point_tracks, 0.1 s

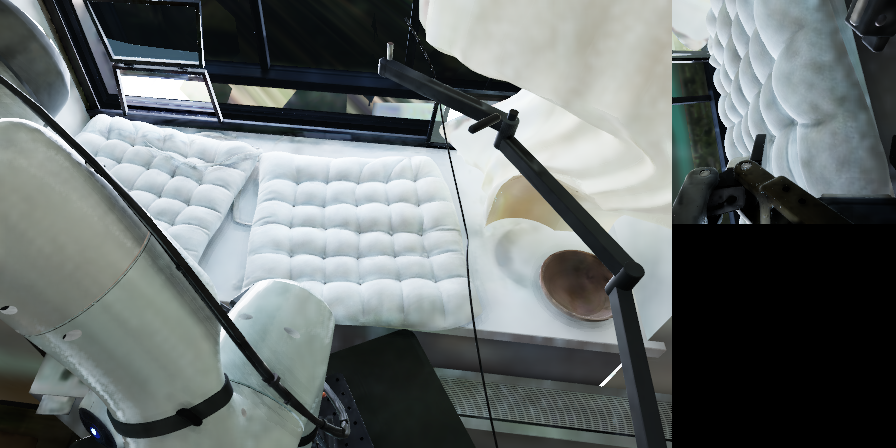R -116 151 916, 53 -31 79, -25 83 49, 88. Camera 849, 0 -64 -77
0: (222.6, 342.6, 0.821)
1: (276.6, 286.1, 0.889)
2: (264.9, 331.9, 0.943)

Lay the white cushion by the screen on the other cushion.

0: (231.3, 340.1, 0.847)
1: (283.7, 286.1, 0.916)
2: (271.8, 331.2, 0.968)
